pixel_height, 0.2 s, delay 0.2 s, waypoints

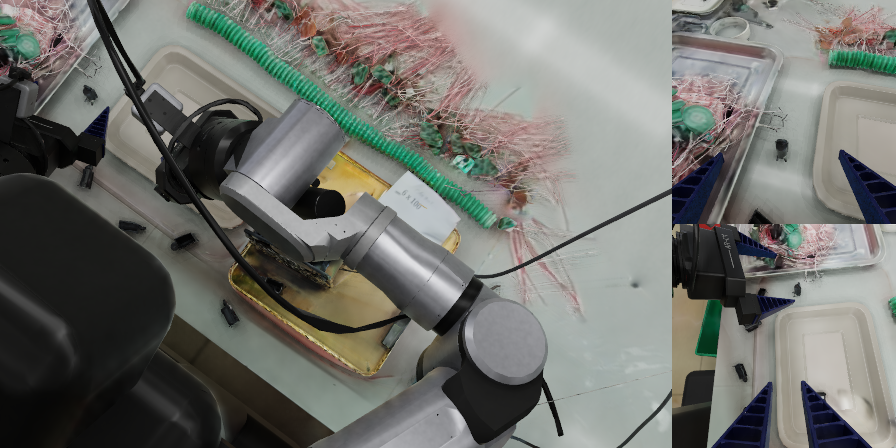R -200 1030 274, -57 76 30, 58 11 81, 27. L -361 1123 371, 29 55 79, 94 0 -34, 103. Camera 1197, 0 98 17, 100 0 0

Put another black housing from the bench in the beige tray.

R134196162506483525499 L069099074499500501500
